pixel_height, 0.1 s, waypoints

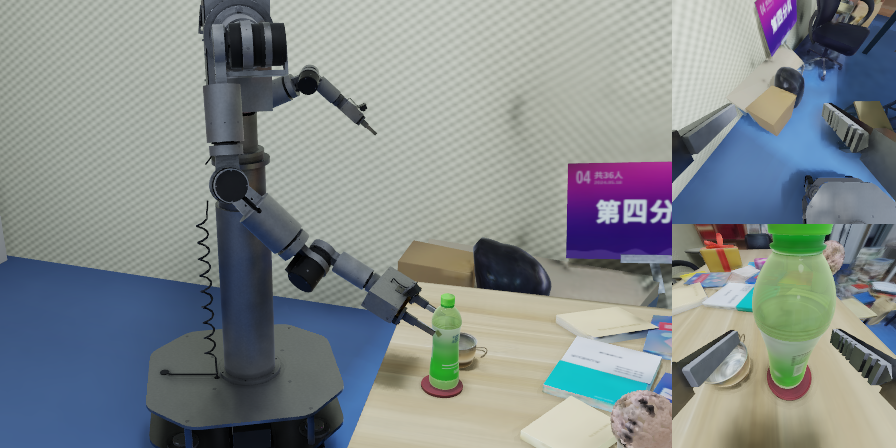R 214 765 1479, 84 43 -34, -37 -1 -93, 78. L 120 600 2612, 72 68 14, 20 -1 -98, 78. Base. Camera 916, 0 34 94, 100 0 0

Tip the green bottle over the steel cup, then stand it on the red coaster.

R431317160501501501500 L370129316500501500500 B500500500
